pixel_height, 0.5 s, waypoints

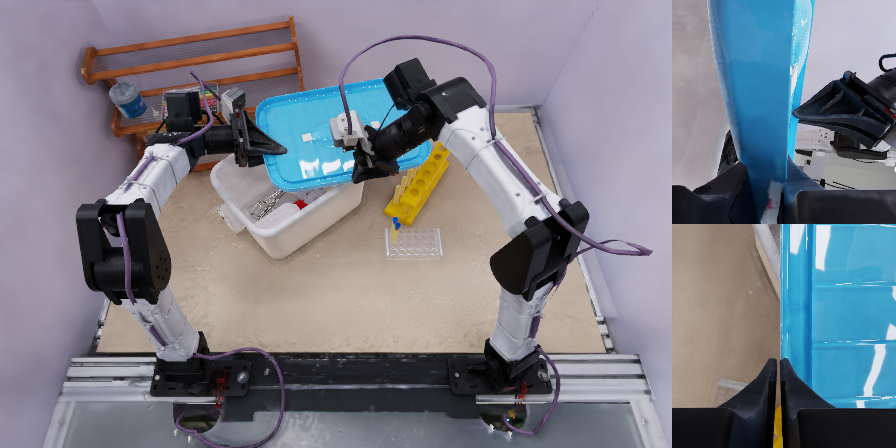R 23 630 466, -76 65 -8, -23 -15 96, 2. L -128 638 540, 95 20 23, 21 -98 -1, 9. Camera 898, -2 87 50, 100 2 0

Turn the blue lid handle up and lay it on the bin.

R356178267499500500498 L279148259500496502491
